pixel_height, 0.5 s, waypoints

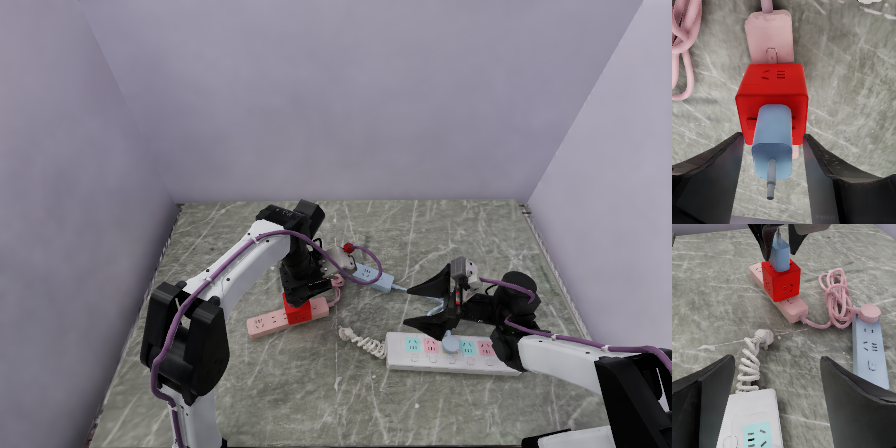R 156 662 356, -98 3 22, 22 1 98, 70. L -91 704 409, 19 98 5, 25 0 -97, 48. Camera 823, 0 75 66, 100 0 0

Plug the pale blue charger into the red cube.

R412305160499500500501 L282289196499500500532
